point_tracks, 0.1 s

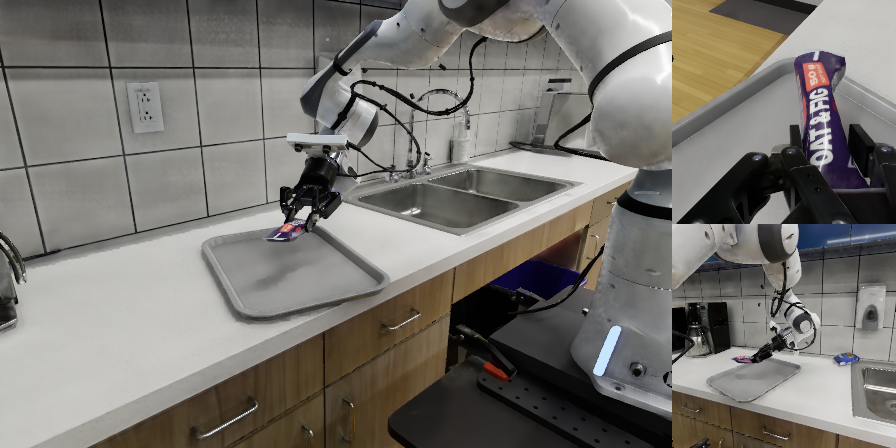R -77 1 904, -28 74 -61, -95 -12 29, 40. Camera 397, 0 -95 -32
0: (315.9, 183.5, 0.977)
1: (311.7, 226.1, 0.895)
2: (284.3, 222.6, 0.912)

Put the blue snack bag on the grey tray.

0: (316.1, 182.1, 0.974)
1: (304.1, 224.3, 0.899)
2: (294.9, 223.4, 0.905)
